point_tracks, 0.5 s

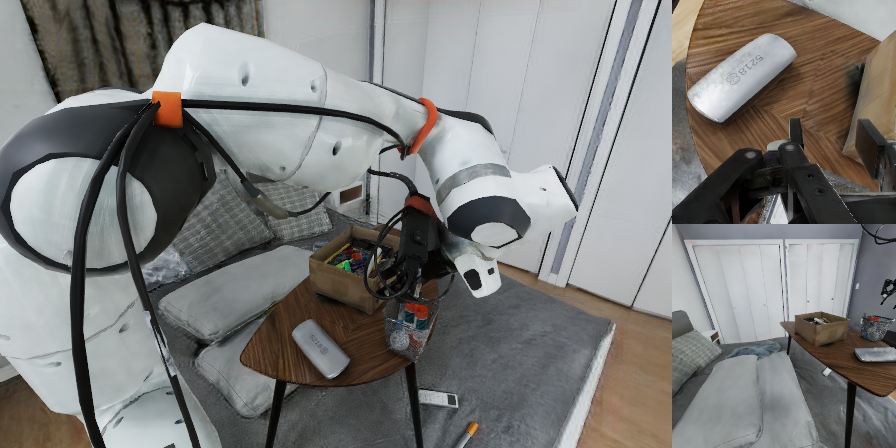R 94 118 662, -59 48 65, 21 -69 69, 40. Camera 590, -3 -90 -44
0: (431.4, 259.0, 0.583)
1: (382.3, 297.0, 0.641)
2: (385.7, 272.1, 0.682)

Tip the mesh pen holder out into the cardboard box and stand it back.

0: (475.7, 287.8, 0.546)
1: (411.1, 311.1, 0.610)
2: (421.2, 290.5, 0.650)
